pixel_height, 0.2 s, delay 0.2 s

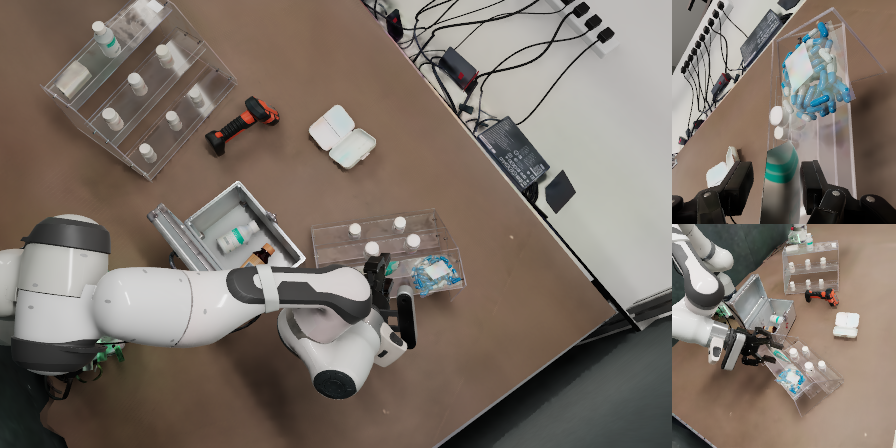R 107 1288 308, 30 66 69, 14 68 -72, 40. Camera 1493, 0 95 30, 100 0 0

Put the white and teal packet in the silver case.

R380274202490501503460
